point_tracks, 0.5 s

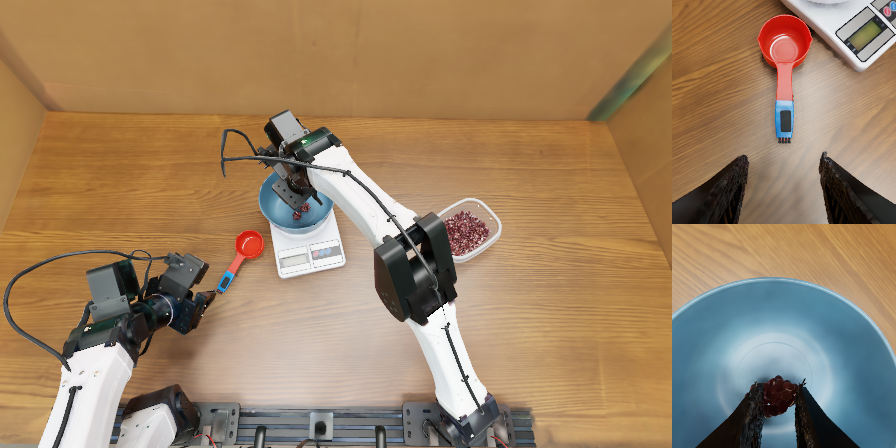R -89 -69 815, -21 17 96, 66 -70 27, 18. L -268 132 731, 30 -13 94, 88 43 -22, 50. Camera 799, 1 -46 -89
0: (302.3, 176.9, 0.699)
1: (289.5, 198.7, 0.810)
2: (301.3, 187.0, 0.820)
10: (153.7, 312.7, 0.617)
11: (214.6, 299.3, 0.723)
12: (186.1, 282.5, 0.738)

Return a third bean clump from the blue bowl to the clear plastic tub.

0: (319.5, 155.7, 0.642)
1: (306.0, 182.9, 0.753)
2: (317.8, 172.4, 0.762)
10: (153.6, 312.7, 0.617)
11: (214.4, 299.2, 0.723)
12: (186.2, 282.6, 0.738)
